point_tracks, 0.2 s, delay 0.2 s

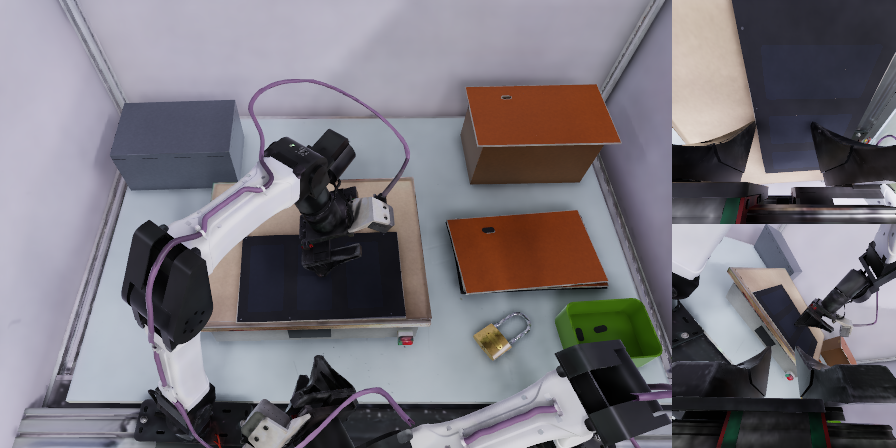R -38 216 728, -47 -64 61, 55 -75 -37, 37. L -20 46 914, 34 54 77, 2 81 -58, 86. Camera 937, -2 -54 -84
0: (349.8, 447.6, 0.655)
1: (299.3, 384.9, 0.738)
2: (320.2, 359.5, 0.717)
10: (298.6, 212.9, 0.821)
11: (325.3, 274.7, 0.883)
12: (324.7, 225.8, 0.944)

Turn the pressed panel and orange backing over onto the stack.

0: (349.9, 447.6, 0.655)
1: (299.3, 385.0, 0.739)
2: (320.4, 359.4, 0.717)
10: (297.6, 226.5, 0.803)
11: (324.0, 292.8, 0.855)
12: (323.8, 244.3, 0.924)
